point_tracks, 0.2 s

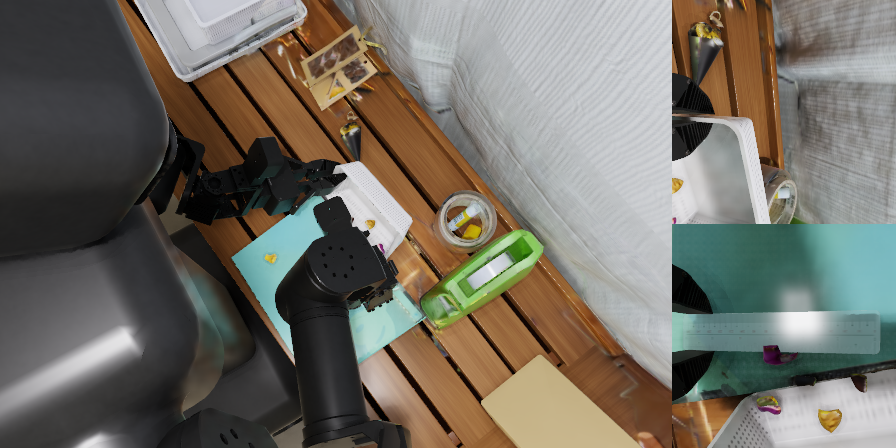R 52 120 1078, 5 29 96, 89 -45 9, 30. L 4 -84 1072, 85 -18 49, 35 89 -29, 3. Camera 1104, 0 -23 -97
0: (366.0, 280.0, 0.964)
1: (353.4, 301.0, 1.076)
2: (379.2, 287.6, 1.081)
10: (275.1, 185.3, 1.013)
11: (340.9, 180.4, 1.069)
12: (336.2, 168.8, 1.075)

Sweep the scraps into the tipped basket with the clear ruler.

0: (364.6, 280.3, 0.964)
1: (359.7, 297.2, 1.077)
2: (370.0, 291.8, 1.079)
10: (274.6, 186.1, 1.013)
11: (340.1, 180.7, 1.069)
12: (335.9, 170.5, 1.075)
